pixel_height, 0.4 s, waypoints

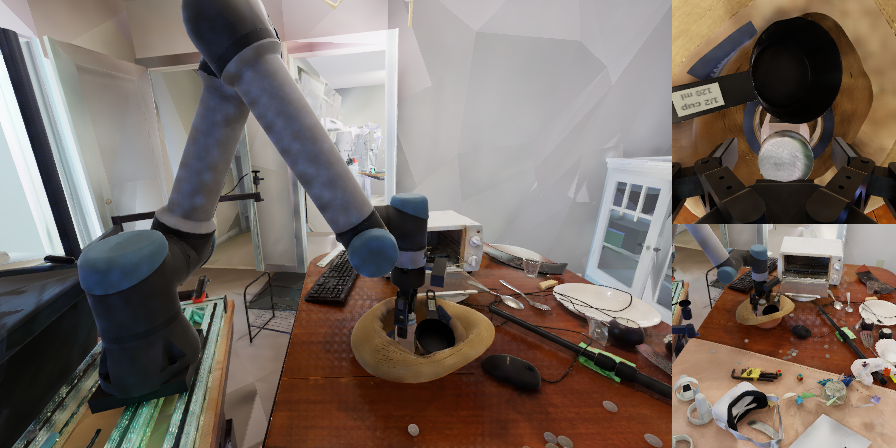R 147 406 548, 0 100 0, -43 0 -90, 84. Camera 492, -1 27 96, 100 5 0

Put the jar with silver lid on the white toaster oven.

R406323086500499500430
